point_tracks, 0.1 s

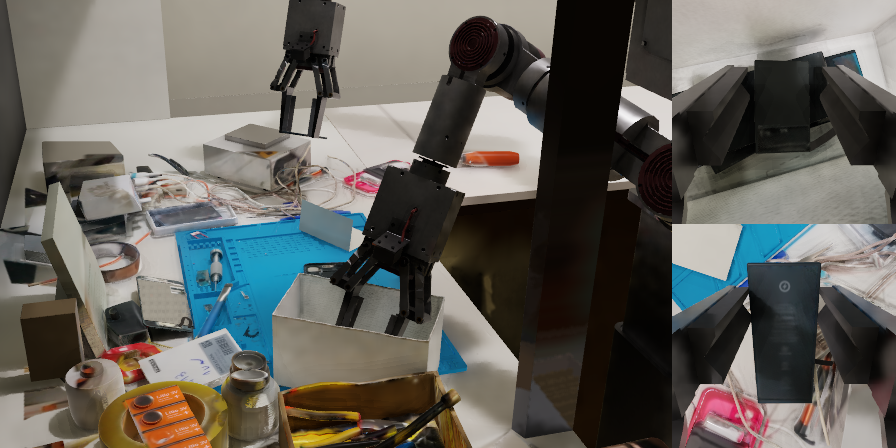R -58 -153 1361, -15 98 12, -91 -18 37, 38. L 28 137 933, -35 93 11, -85 -37 37, 42. Camera 561, 0 -91 -42
0: (310.6, 53.0, 1.346)
1: (316.2, 130.9, 1.350)
2: (283.8, 125.8, 1.371)
10: (400.4, 247.6, 0.921)
11: (337.1, 337.1, 0.945)
12: (385.7, 360.7, 0.922)

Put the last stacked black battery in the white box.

0: (310.6, 53.1, 1.346)
1: (314.5, 130.7, 1.351)
2: (285.4, 126.2, 1.370)
10: (396.5, 240.2, 0.918)
11: (328.9, 326.5, 0.944)
12: (374.5, 352.5, 0.919)
